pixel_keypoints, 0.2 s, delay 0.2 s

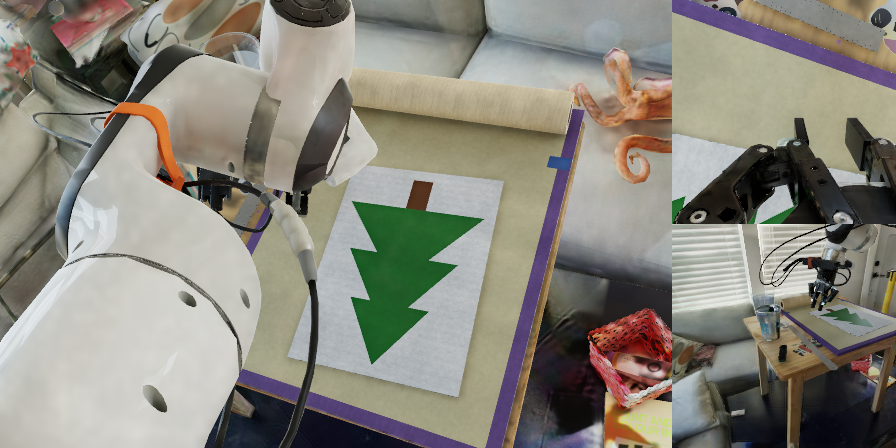R -52 -37 820, -9 44 89, 3 -90 44, 34. Camera 724, -22 -52 -82

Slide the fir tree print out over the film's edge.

R484443494461532494478477496
